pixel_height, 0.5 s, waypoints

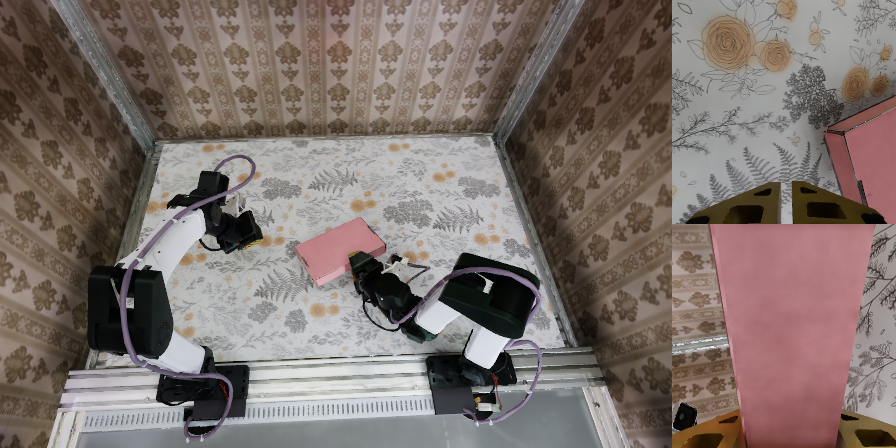R 55 858 411, -50 29 81, 15 96 -26, 29. L -186 819 450, 44 87 22, 83 -48 27, 0. Camera 935, 1 86 52, 100 -1 0

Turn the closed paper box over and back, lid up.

R354266052498502497495 L257239115
